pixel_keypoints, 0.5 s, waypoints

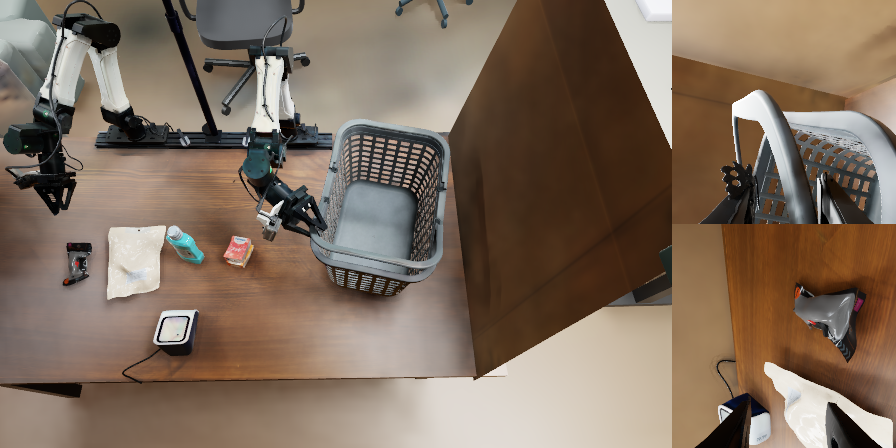R -751 -47 1168, 1 98 20, -3 -20 98, 37. L -41 13 970, 73 67 -14, -38 57 73, 33. Camera 1192, 1 -45 -89

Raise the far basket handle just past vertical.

R219408500218477496233472503 L442440482481497467490472489
